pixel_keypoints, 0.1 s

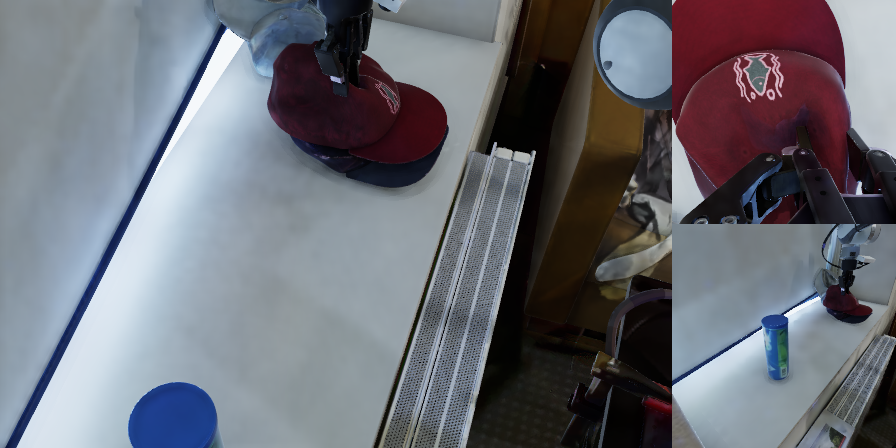R 16 -206 1082, 4 75 66, -44 61 -66, 29. Camera 848, 0 -64 -77

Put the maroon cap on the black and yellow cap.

R506171502512282495506292512
